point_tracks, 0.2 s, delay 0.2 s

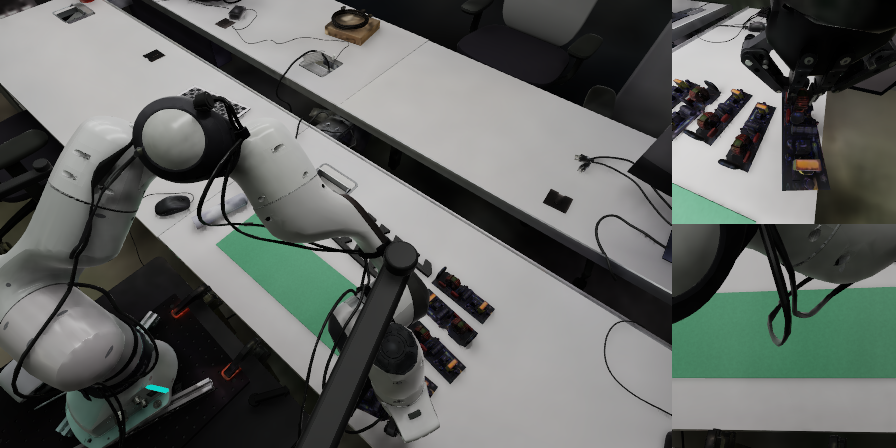R 138 388 777, 17 63 76, -41 75 -53, 23. Camera 977, 0 -57 -82
0: (400.0, 393.8, 0.686)
1: (405.5, 399.9, 0.789)
2: (399.0, 420.8, 0.766)

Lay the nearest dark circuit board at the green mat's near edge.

0: (385.0, 352.9, 0.726)
1: (387.2, 364.9, 0.828)
2: (388.1, 374.3, 0.816)
